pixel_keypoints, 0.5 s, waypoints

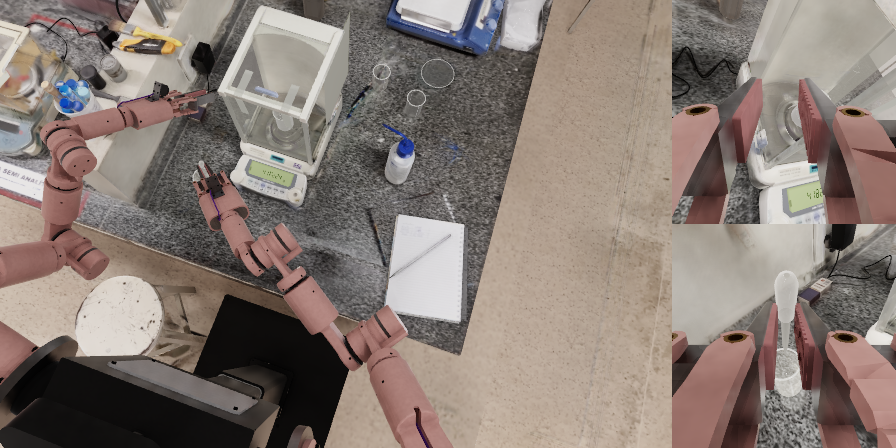R -314 -127 1077, -47 -61 64, 88 -40 27, 10. L -311 -302 1067, 67 -40 63, 74 39 -54, 23. Camera 1220, 0 -27 -96

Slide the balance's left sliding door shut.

R382466502364425503371420500 L325330504377316502365309506
